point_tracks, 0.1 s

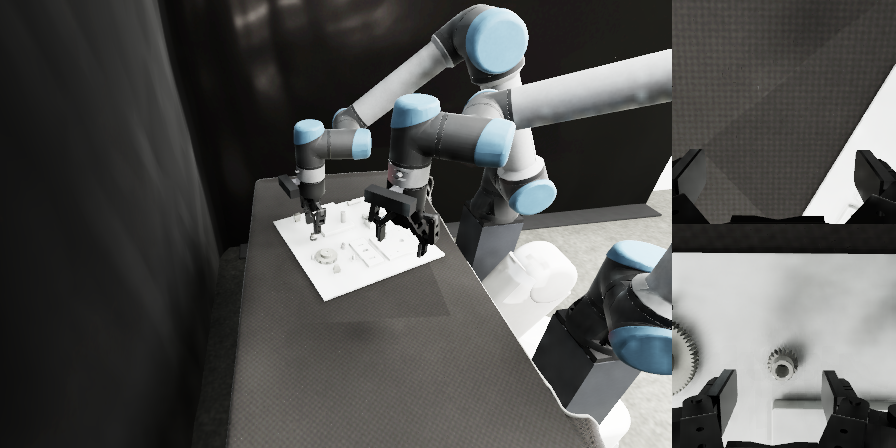R -67 0 1102, 1 82 57, -46 -51 73, 50. L 134 44 785, 1 82 58, -81 -33 49, 85. Camera 696, -1 -82 -57
0: (311.4, 188.3, 1.033)
1: (318.3, 230.2, 1.076)
2: (308.5, 218.1, 1.127)
10: (405.8, 195.7, 0.716)
11: (378.7, 236.5, 0.810)
12: (423.4, 254.4, 0.759)

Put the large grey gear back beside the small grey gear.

0: (324.0, 205.7, 0.970)
1: (330.7, 249.5, 1.013)
2: (319.7, 235.8, 1.064)
10: (405.7, 195.7, 0.716)
11: (378.6, 236.5, 0.810)
12: (423.4, 254.4, 0.759)
